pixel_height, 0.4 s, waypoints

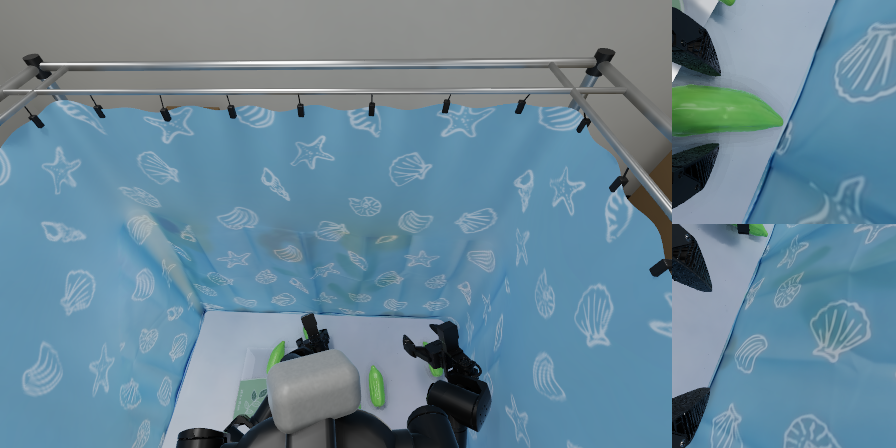R 237 1076 436, -31 58 76, 93 3 36, 92. L -139 1286 502, -24 78 58, 93 0 38, 68. Camera 1313, -2 77 64, 100 3 0

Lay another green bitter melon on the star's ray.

L308336096503503499512
